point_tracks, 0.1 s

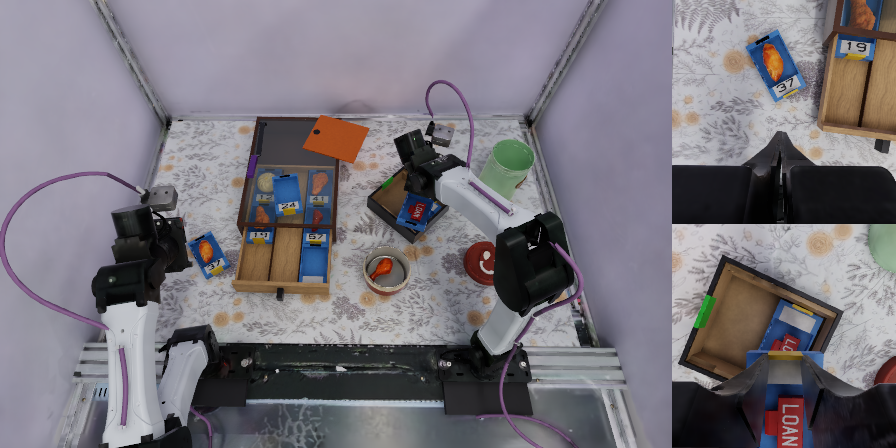R 217 -95 994, 29 -20 93, 93 29 -23, 29. L -317 55 837, -5 -26 96, 100 -9 2, 0. Camera 966, -2 -49 -87
0: (419.7, 191.5, 0.882)
1: (414.7, 182.7, 1.000)
2: (434.4, 188.0, 0.988)
10: (161.0, 272.5, 0.721)
11: (187.4, 250.4, 0.837)
12: (177.6, 251.2, 0.837)

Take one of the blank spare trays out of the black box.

0: (432.9, 201.6, 0.850)
1: (421.2, 189.5, 0.965)
2: (429.7, 190.0, 0.964)
10: (161.0, 272.4, 0.722)
11: (187.4, 250.4, 0.838)
12: (177.6, 251.2, 0.837)
